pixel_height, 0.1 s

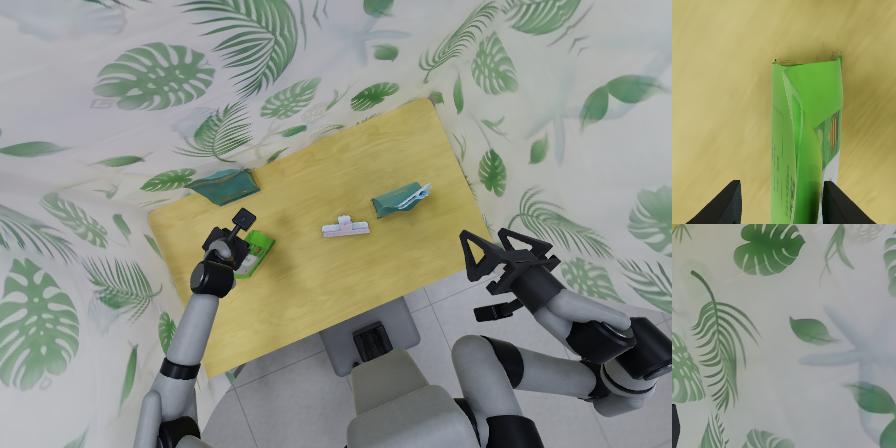R 253 511 11, -33 63 70, -91 -42 -6, 89. L -256 832 0, 7 98 17, 82 4 -57, 31. Camera 1031, 1 100 6, 100 -1 0

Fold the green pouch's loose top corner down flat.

L240243196500502500499
